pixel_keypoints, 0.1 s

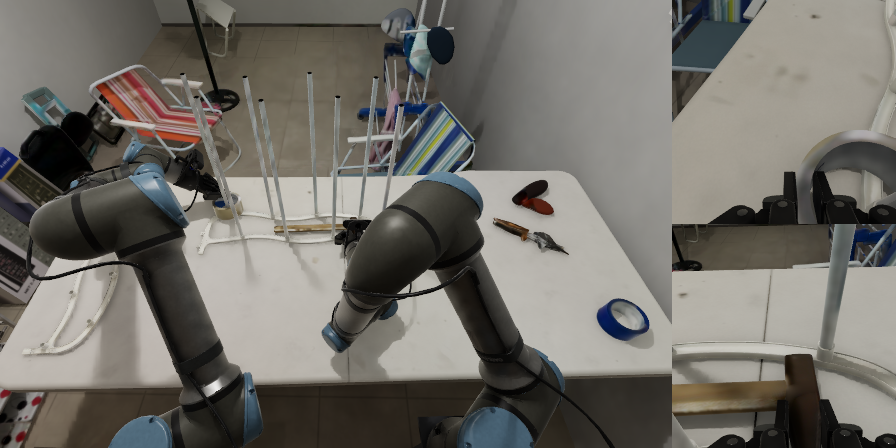R 61 24 1139, -1 -33 94, 100 0 1, 23. L -385 -104 1204, 70 33 64, 32 65 -69, 15. Camera 927, 1 -62 -78

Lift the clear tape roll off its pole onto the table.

R520532484515510486522511485 L356427479390452485389446477
